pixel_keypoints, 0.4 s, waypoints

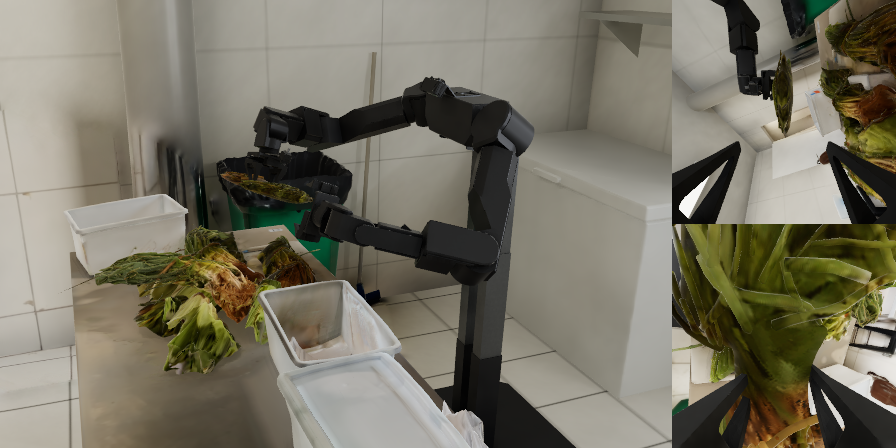R -210 -104 1973, -20 98 -4, -77 -19 -61, 57. L -77 -45 1729, -51 -28 81, -31 94 12, 99. Camera 833, 0 -94 -34

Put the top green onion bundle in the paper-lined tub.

R435384500431447494421443506 L473475550445489547458424547
